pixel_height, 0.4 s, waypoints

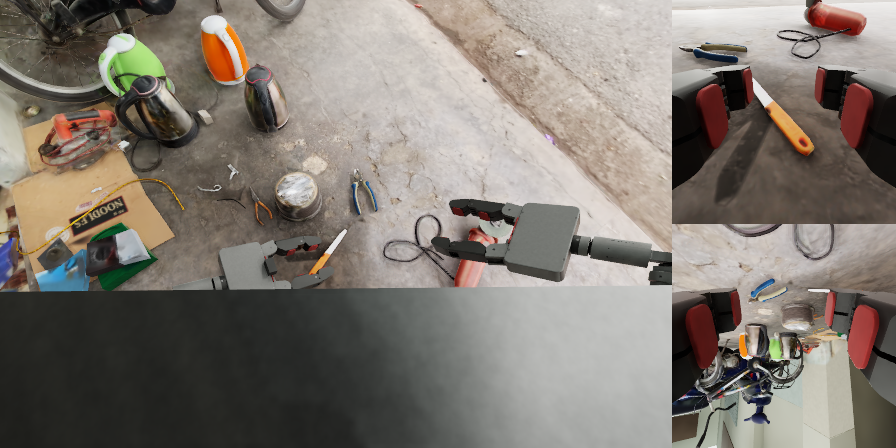R 314 814 361, -72 57 40, -49 0 -87, 106. L -41 931 305, 86 37 36, 37 5 -93, 86. Base. Camera 995, 0 91 41, 100 0 0

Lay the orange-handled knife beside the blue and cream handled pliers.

R448226178499500500500 L321258058500500500496 B500500500
